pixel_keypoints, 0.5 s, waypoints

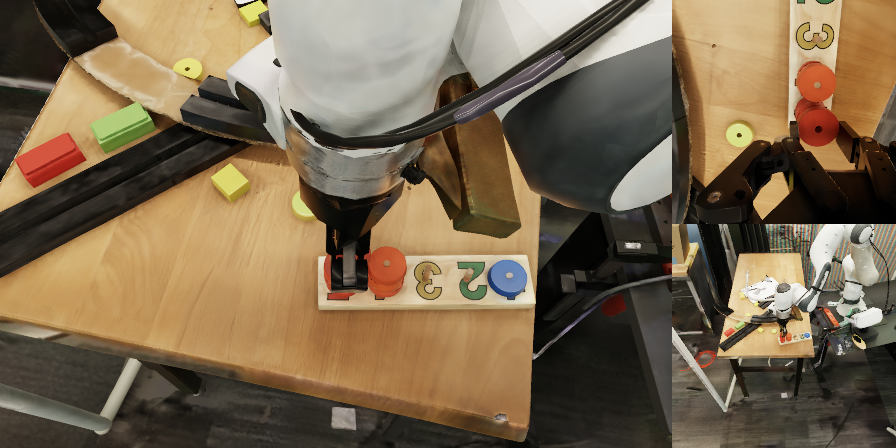R 9 24 508, 0 45 89, 1 89 -45, 36. Camera 544, 0 -46 -89

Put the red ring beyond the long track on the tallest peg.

R508441509505514500506575514
